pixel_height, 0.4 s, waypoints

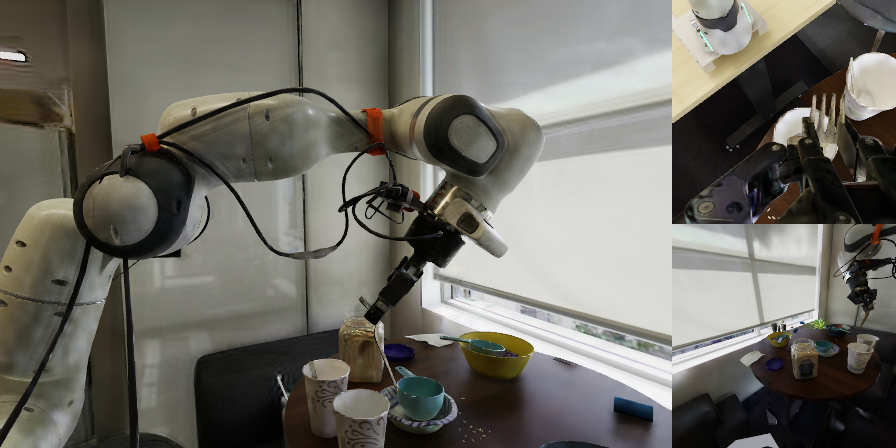R 58 169 562, -61 79 8, 21 7 97, 22. Camera 424, 0 6 100, 100 1 0

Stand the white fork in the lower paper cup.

R353367172505499509478
